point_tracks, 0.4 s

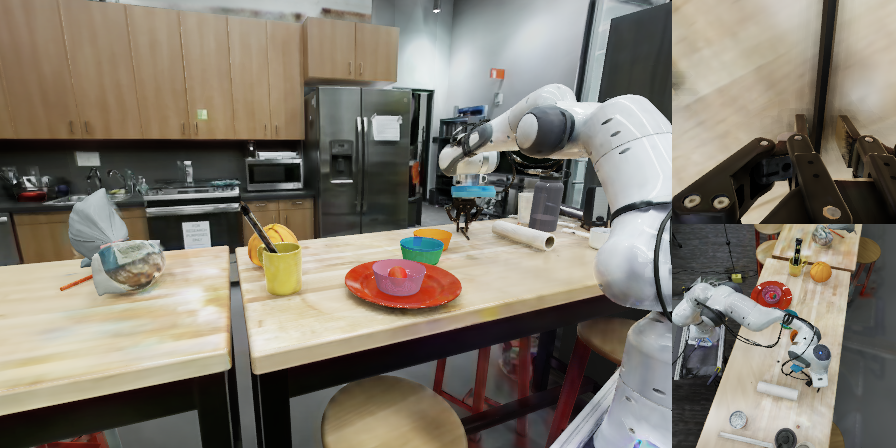R 469 17 1214, 4 95 30, -98 -2 18, 26. Camera 330, -1 -97 -24
0: (464.4, 197.1, 1.179)
1: (468.4, 228.7, 1.210)
2: (455.3, 228.5, 1.219)

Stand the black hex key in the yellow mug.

0: (464.8, 197.9, 1.182)
1: (468.0, 229.3, 1.215)
2: (455.9, 229.0, 1.223)
